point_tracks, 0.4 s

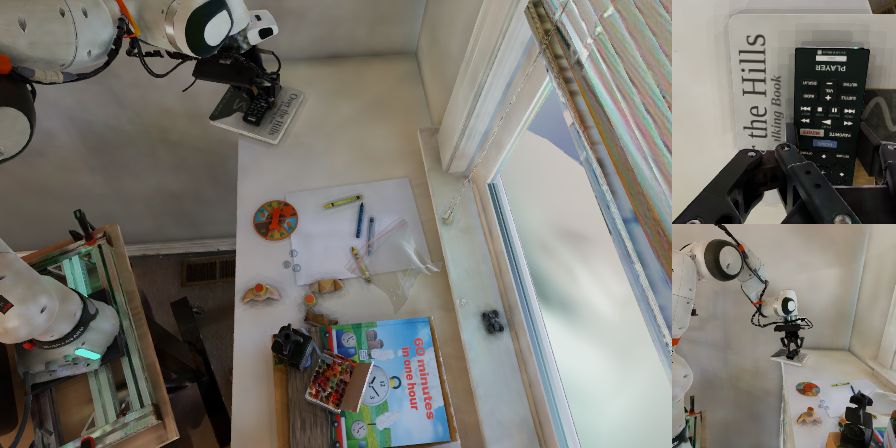R -178 -293 1066, 16 50 85, -92 -24 31, 46. Camera 850, 1 -46 -89
0: (245.5, 61.4, 0.964)
1: (273.9, 104.2, 1.056)
2: (250.2, 100.0, 1.076)

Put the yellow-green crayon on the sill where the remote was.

0: (245.8, 61.1, 0.965)
1: (277.5, 105.0, 1.053)
2: (246.7, 99.2, 1.080)
